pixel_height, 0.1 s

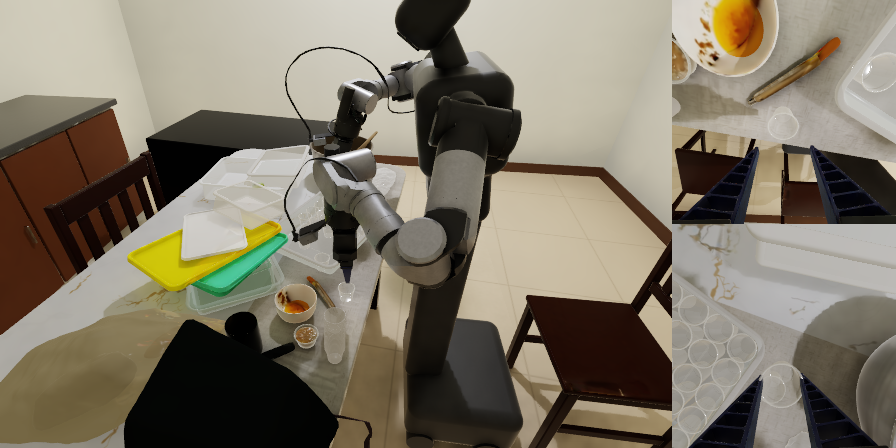R -9 600 1203, -33 94 -4, -11 0 99, 41. L 27 615 697, 0 100 0, 3 0 100, 59. Camera 707, 0 56 83, 100 0 0

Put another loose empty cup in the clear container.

R332173136500484501498 L347272093500500500499
